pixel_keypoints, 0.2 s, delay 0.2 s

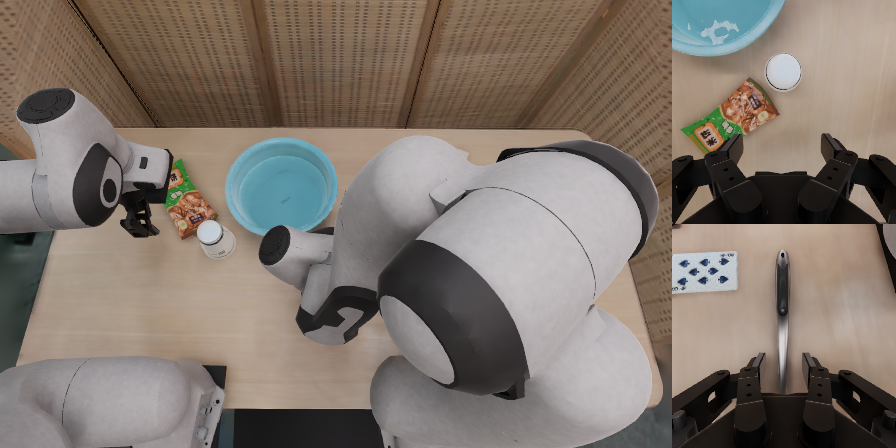R 36 163 908, 42 40 82, -13 92 -38, 38. L -360 -26 801, 1 38 92, 0 93 -38, 80. Camera 930, 0 -38 -93

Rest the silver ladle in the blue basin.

R493585504516600496515613511 L293439500318518499326446501
